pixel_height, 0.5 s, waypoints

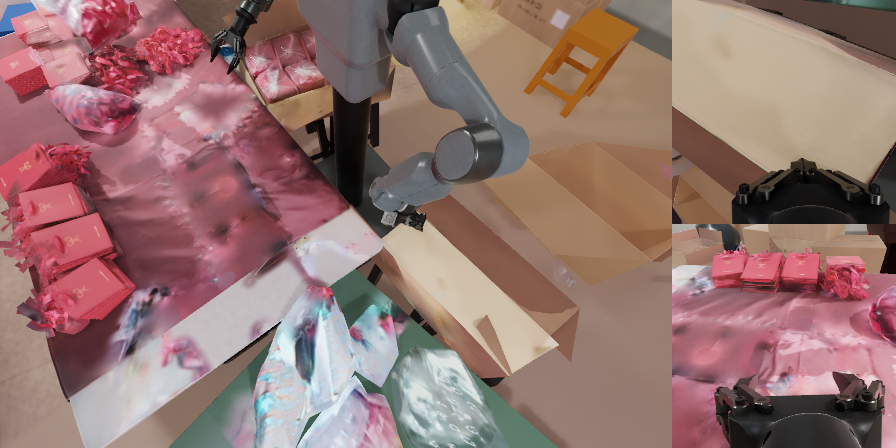R -412 792 979, -56 56 -61, -74 0 67, 89. L 260 1026 471, 49 87 -2, -78 44 44, 0. Camera 1284, -2 90 44, 100 2 0

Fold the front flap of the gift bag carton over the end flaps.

L422232237502496505500
